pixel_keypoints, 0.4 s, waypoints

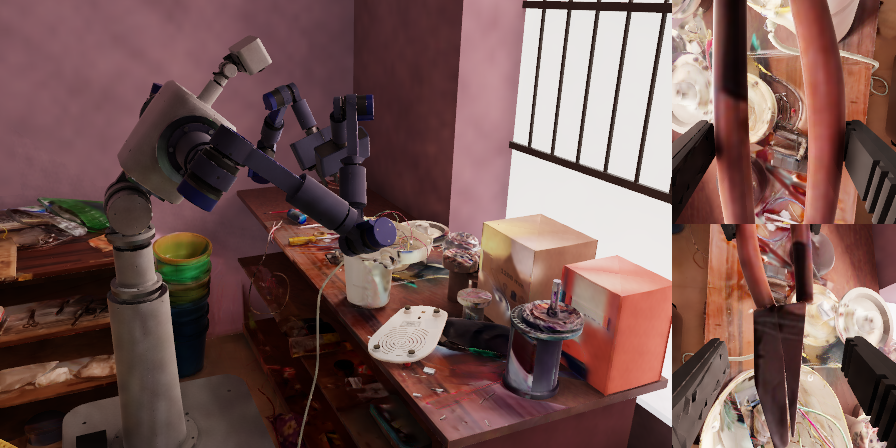R 26 -138 1806, 8 54 84, 88 -44 20, 49. L -8 -138 1910, 42 89 16, -85 45 -26, 54. Camera 849, 0 -94 -34

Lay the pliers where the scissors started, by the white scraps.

R506403516499448516518435515 L481378499493435502502428496
